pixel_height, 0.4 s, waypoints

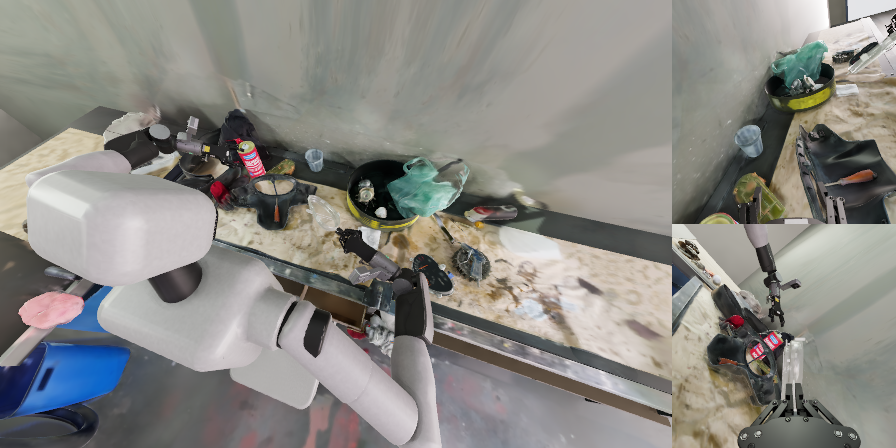R 12 606 348, -77 -12 63, 46 -78 42, 2. L -404 612 710, 89 44 14, 1 27 -96, 70. Camera 850, 0 85 53, 100 0 0

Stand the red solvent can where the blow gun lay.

R350237235486515528498 L235151235472459489501
